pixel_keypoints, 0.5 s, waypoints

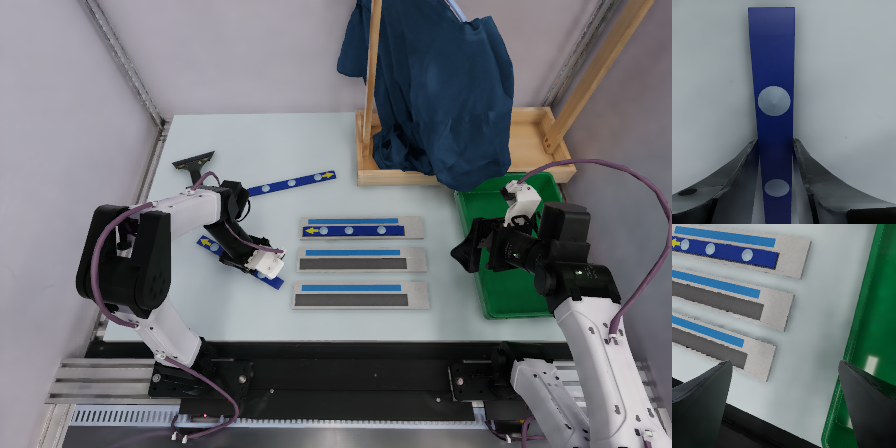R 275 47 765, -39 -29 88, 92 -9 38, 88. L -204 101 921, 35 63 69, -49 75 -44, 25. Camera 858, -2 -51 -86

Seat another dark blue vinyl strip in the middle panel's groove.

R686571500615540499659531502 L389506451419551472424540457
